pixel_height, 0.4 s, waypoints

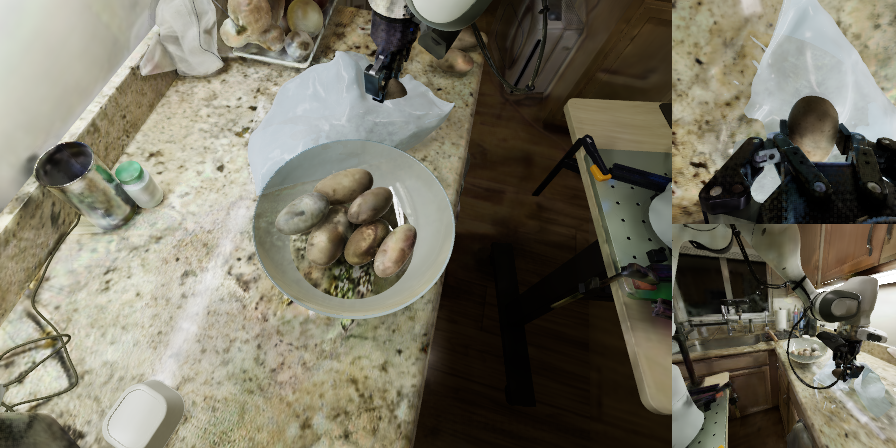R 88 506 539, 0 100 0, -52 0 -86, 51. Camera 585, -1 89 46, 100 1 0

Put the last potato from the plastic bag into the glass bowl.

R383088136501470499460
